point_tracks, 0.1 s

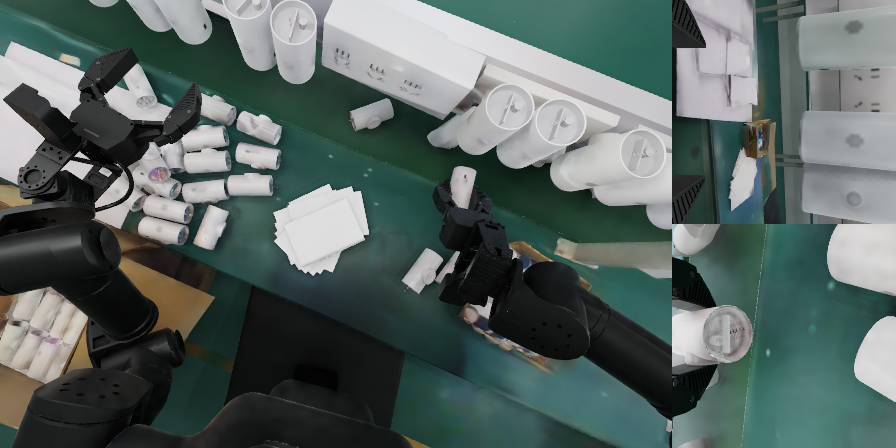R 256 -71 695, 20 -57 79, -97 -24 6, 49. L -254 -249 522, 45 -84 31, 88 47 -2, 108. Camera 764, 0 -8 -100
0: (466.1, 222.6, 0.600)
1: (476.3, 193.4, 0.693)
2: (443.3, 185.5, 0.697)
10: (122.0, 120.9, 0.484)
11: (208.5, 82.7, 0.520)
12: (136.6, 44.6, 0.523)

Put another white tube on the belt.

0: (467.5, 217.6, 0.605)
1: (468.6, 187.9, 0.699)
2: (456.4, 183.8, 0.700)
